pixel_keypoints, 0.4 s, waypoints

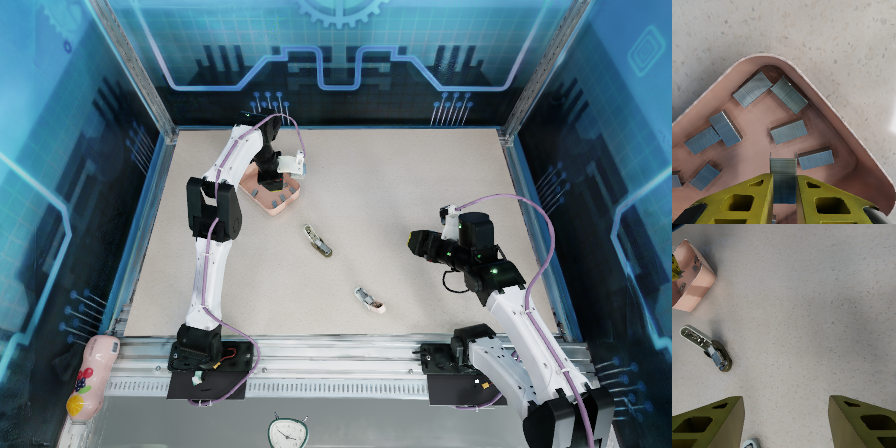R 201 39 888, -45 -23 86, 86 15 49, 42. L -172 -113 1080, 13 50 86, 7 86 -51, 11. Camera 944, 0 -50 -86

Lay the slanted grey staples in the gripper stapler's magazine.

R619547500572521498593526502 L459416448471460455467452450
